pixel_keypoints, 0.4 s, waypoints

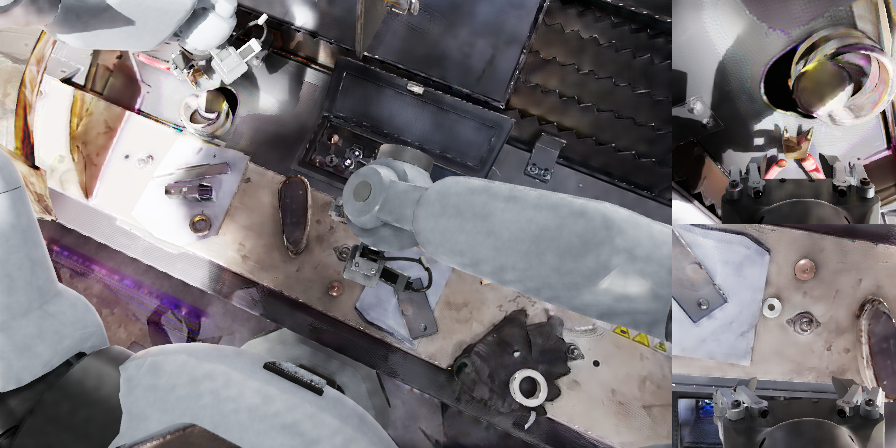R 52 -3 736, -3 5 100, -95 -30 -1, 85. L -284 -319 872, -33 -8 94, -73 66 -20, 60. Camera 773, 0 -29 -96

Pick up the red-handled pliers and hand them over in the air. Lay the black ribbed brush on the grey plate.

R460471521493480521430480513 L362241506343286505378249506
